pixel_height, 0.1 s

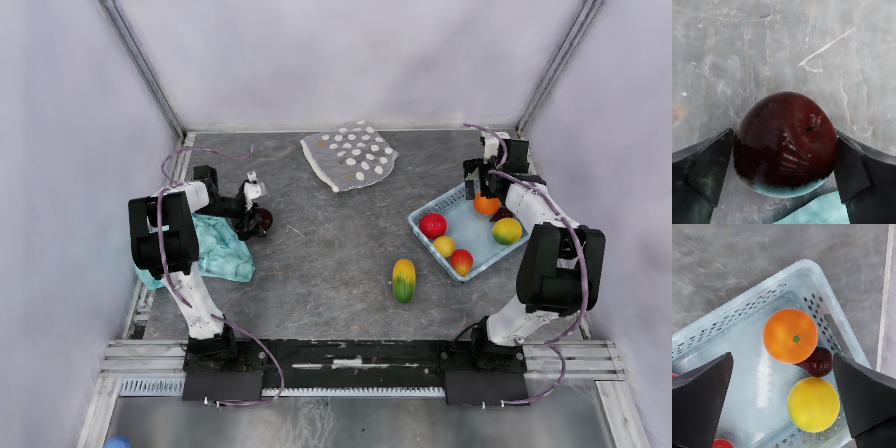R 390 819 583, 12 71 69, 98 -19 2, 89. L -246 913 543, 73 64 24, 31 0 -95, 88. Camera 950, -2 87 50, 100 3 0

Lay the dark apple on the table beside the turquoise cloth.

R489189121498502498501 L260222034498501500501
